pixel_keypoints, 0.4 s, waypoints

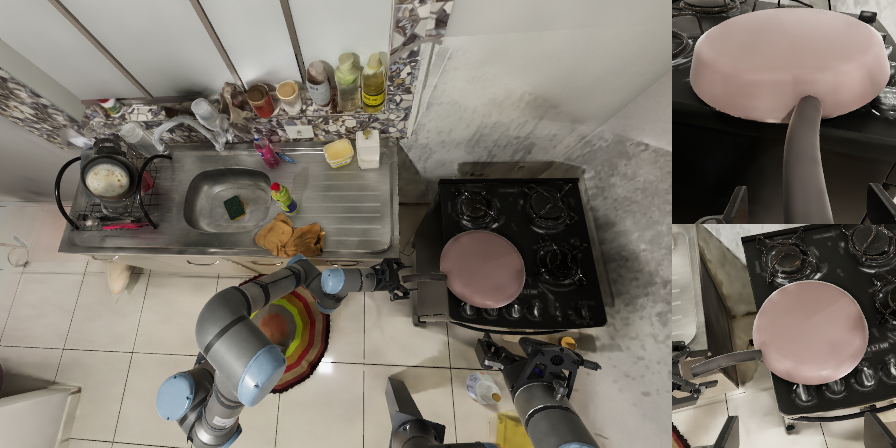R 360 247 647, 21 -21 95, 96 22 -16, 78. L 264 187 1042, 91 6 40, 13 90 -41, 75. Camera 1118, -10 -29 -95

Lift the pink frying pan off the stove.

R691733500655668495683679505 L547582499578587512575576485
